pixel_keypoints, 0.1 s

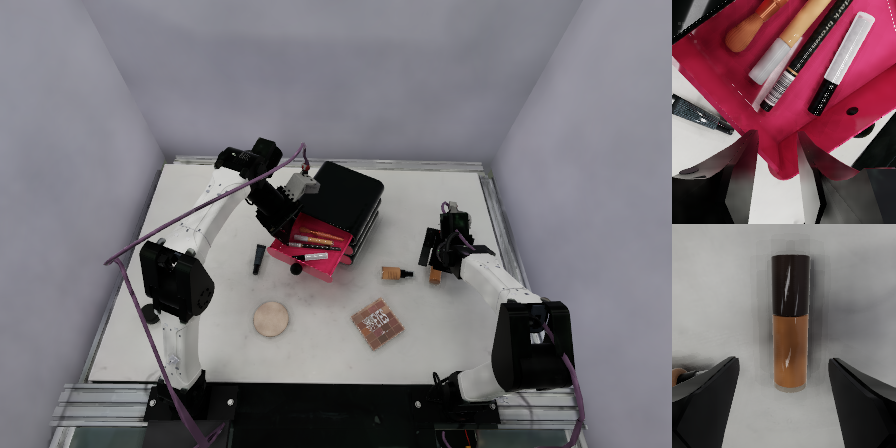R 285 106 980, 13 0 99, 96 23 -13, 66. L -130 26 878, 44 50 75, 54 52 -66, 31. Camera 938, 3 -55 -84

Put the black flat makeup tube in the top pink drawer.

R609565500585550500618562499 L403465471439508487425491485
